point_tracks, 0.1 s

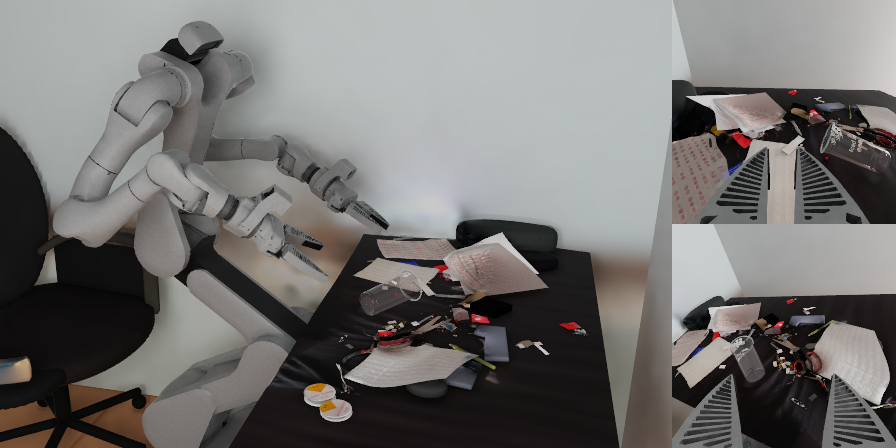R -33 84 1698, 78 48 40, 12 51 -85, 119. L 123 6 2102, 74 58 -33, -50 17 -85, 34. Camera 860, 0 -94 -34
0: (277.5, 236.2, 1.650)
1: (318.1, 245.1, 1.757)
2: (324.3, 279.7, 1.639)
10: (347.8, 201.2, 2.141)
11: (375.9, 227.8, 2.079)
12: (384.8, 224.4, 2.125)

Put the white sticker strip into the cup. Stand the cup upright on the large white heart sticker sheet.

0: (293.5, 236.3, 1.659)
1: (327.6, 247.7, 1.773)
2: (339.8, 279.9, 1.654)
10: (352.7, 207.3, 2.143)
11: (379.1, 235.4, 2.078)
12: (389.4, 231.1, 2.123)
